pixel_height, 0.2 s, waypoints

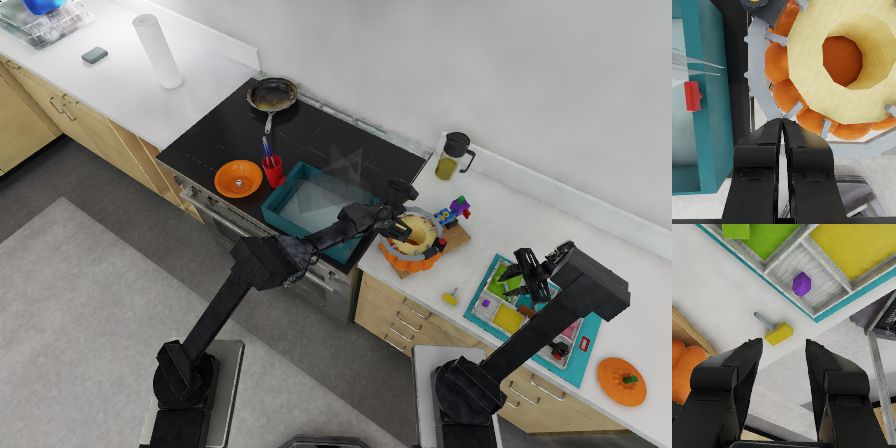R 481 956 368, -31 95 4, 13 8 -99, 33. L 151 914 522, 23 91 34, 83 0 -56, 0. Camera 1082, 1 86 51, 100 -1 0

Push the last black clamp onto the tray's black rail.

R488274142502523504501 L387230171501500499500
